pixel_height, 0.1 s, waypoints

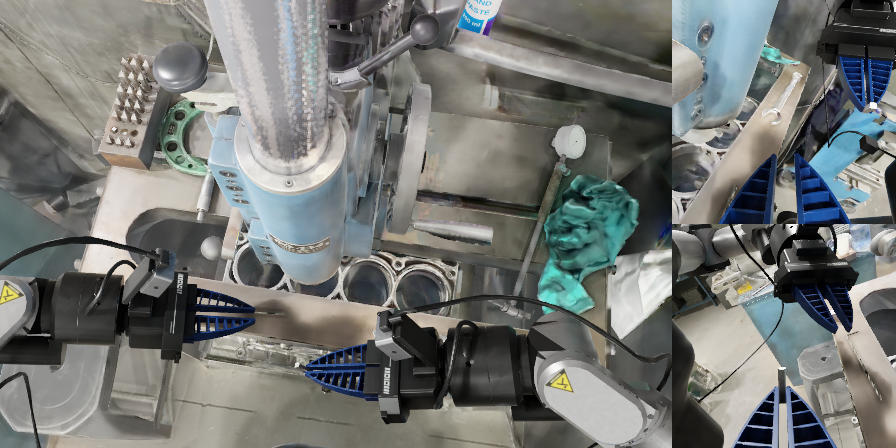R -22 725 47, -96 30 0, 11 36 93, 5. L -121 755 119, 96 26 -1, 10 -42 -90, 13. Camera 878, 0 95 31, 100 0 0

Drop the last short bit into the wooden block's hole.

R318372153500500500495 L274357159504518482499
